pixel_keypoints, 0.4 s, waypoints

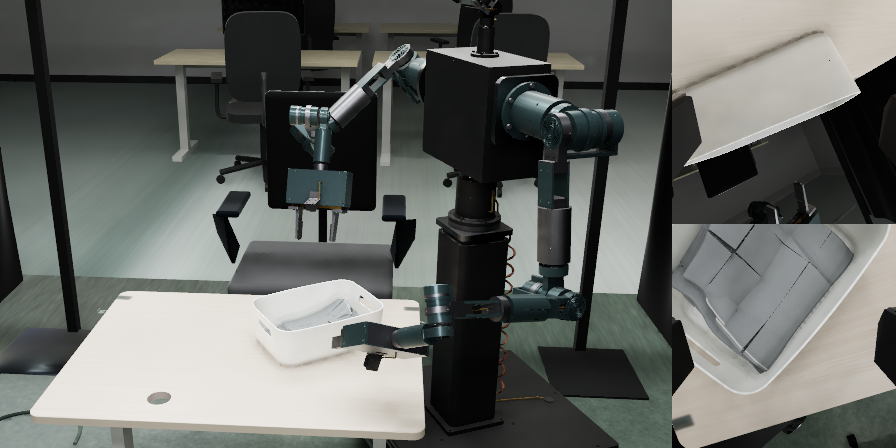R -49 26 1893, -8 100 0, -94 -7 34, 80. L 38 252 1635, -52 21 83, -85 -23 -48, 80. Camera 909, 0 -94 -34

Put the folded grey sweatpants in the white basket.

done
